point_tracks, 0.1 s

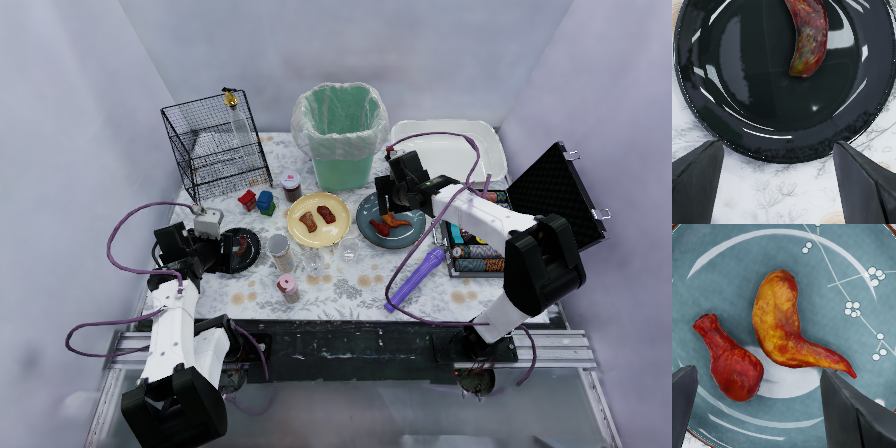R 160 -55 877, -15 -13 98, 98 -18 12, 63. L -310 84 829, 8 -24 97, 99 13 -5, 55. Camera 848, -2 -50 -87
0: (407.9, 207.8, 0.759)
1: (378.2, 207.1, 0.872)
2: (405.9, 202.1, 0.882)
10: (197.9, 272.6, 0.713)
11: (234.5, 257.2, 0.827)
12: (207.3, 253.4, 0.831)

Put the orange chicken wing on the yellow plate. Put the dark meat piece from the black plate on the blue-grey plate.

0: (410.2, 209.1, 0.775)
1: (380.4, 209.1, 0.887)
2: (407.0, 203.9, 0.898)
10: (198.2, 272.9, 0.712)
11: (234.9, 257.2, 0.826)
12: (207.6, 253.3, 0.830)
